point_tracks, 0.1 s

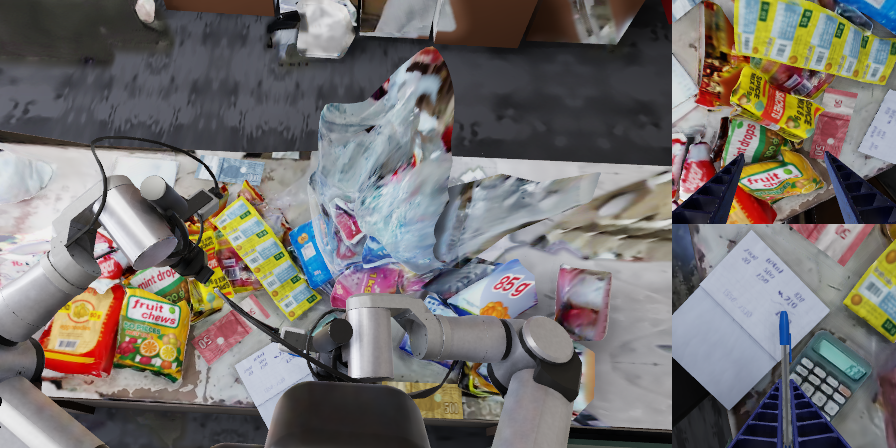R -28 260 1015, -34 34 88, 20 -89 42, 9. L -268 67 968, 5 23 97, 79 58 -18, 77. Camera 1100, 1 -42 -91
0: (343.0, 350.6, 0.909)
1: (319.8, 365.9, 1.009)
2: (322.9, 351.1, 1.021)
10: (166.6, 248.6, 0.851)
11: (210.3, 276.0, 0.959)
12: (171.3, 245.0, 0.976)

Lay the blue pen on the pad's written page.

0: (323.7, 349.4, 0.912)
1: (302.6, 364.8, 1.011)
2: (303.9, 354.3, 1.019)
10: (166.6, 248.5, 0.851)
11: (210.2, 275.9, 0.959)
12: (171.3, 244.9, 0.976)
